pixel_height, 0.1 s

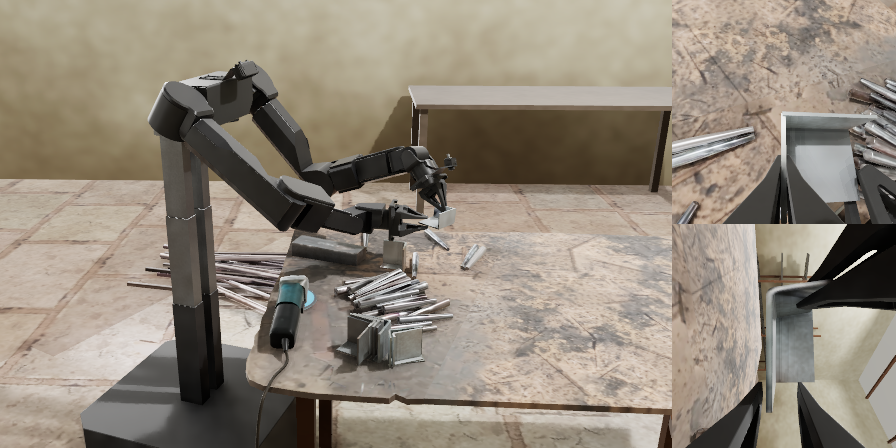R 237 649 1790, 97 -1 -25, -1 -100 0, 27. L 296 624 1839, 42 71 -57, -69 -15 -71, 3. Camera 804, 0 34 94, 100 0 0

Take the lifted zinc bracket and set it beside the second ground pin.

R411221155500498501501 L443208180500500500497
